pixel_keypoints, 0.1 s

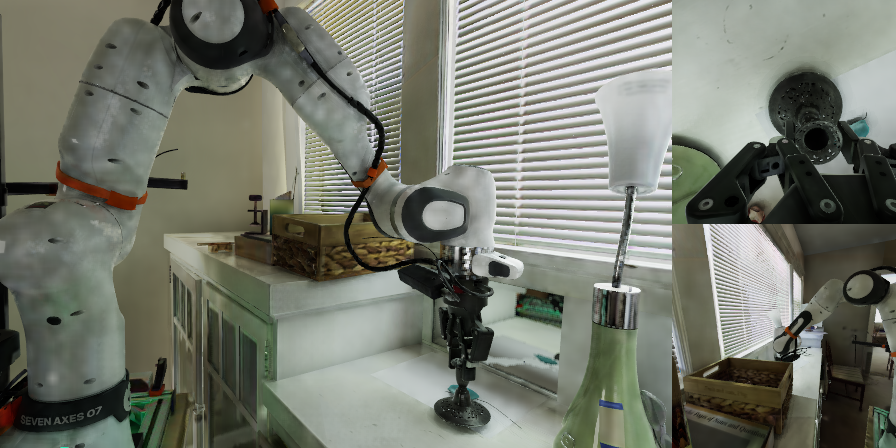R 219 251 674, -1 100 7, -20 -7 98, 43. Camera 380, 2 -100 -7

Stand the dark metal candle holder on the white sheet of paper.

R633623498634729526628720468
